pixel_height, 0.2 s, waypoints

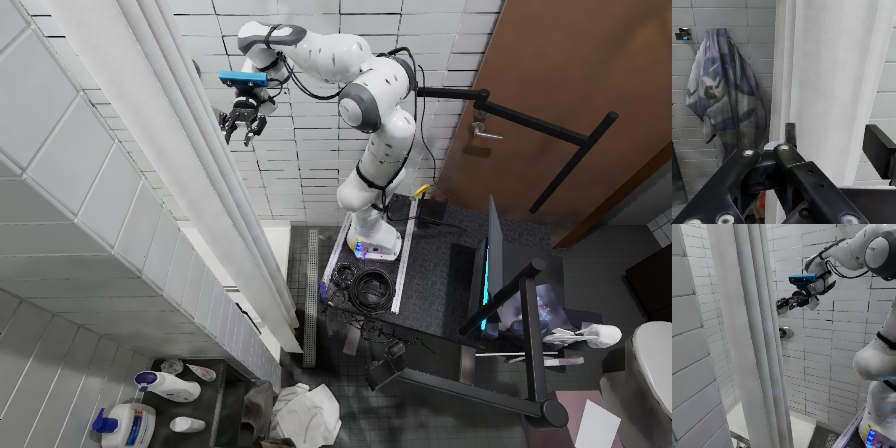R -285 615 711, -9 16 -98, -100 0 9, 51. Camera 1120, 0 82 57, 100 0 0

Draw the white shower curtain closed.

R237142507500500501499
